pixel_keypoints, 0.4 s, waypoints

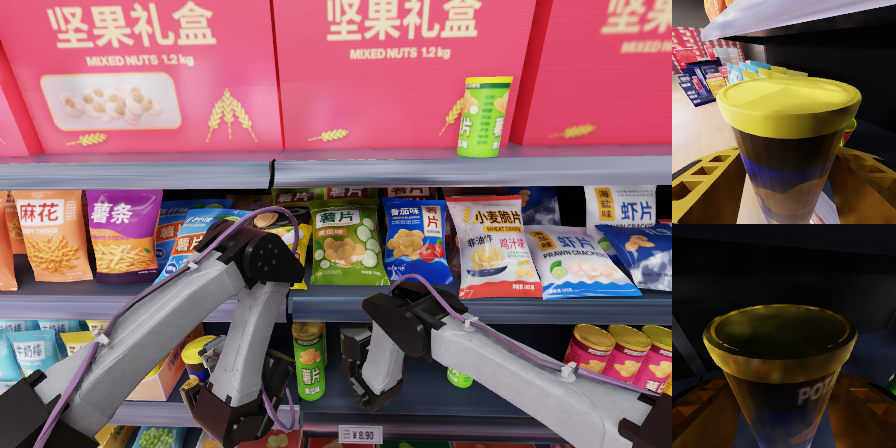R 103 246 817, 37 -34 86, 93 14 -34, 68. L -254 299 632, -72 -9 69, 68 -30 67, 68. Camera 385, -2 -91 -40

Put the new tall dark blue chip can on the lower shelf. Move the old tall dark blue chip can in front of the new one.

R527693509526641506555651510 L405764500392704494356739506
